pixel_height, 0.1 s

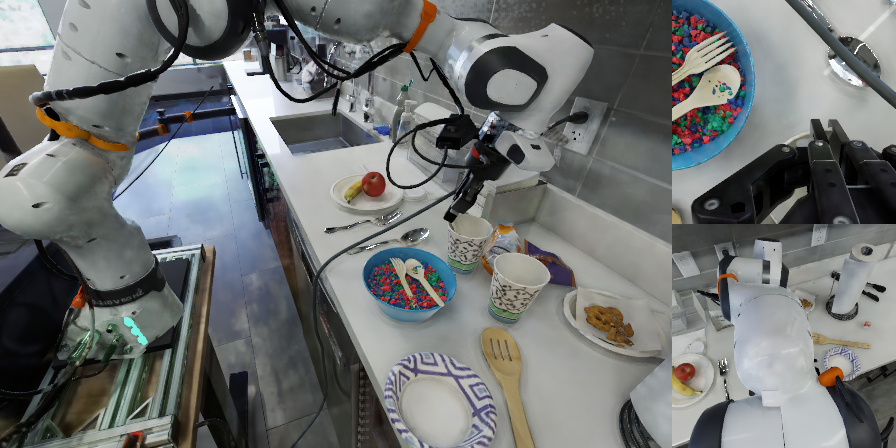R 229 375 575, -30 94 14, 42 0 91, 9. Camera 506, -2 56 83, 100 3 0

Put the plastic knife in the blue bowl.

R449201161500501500491
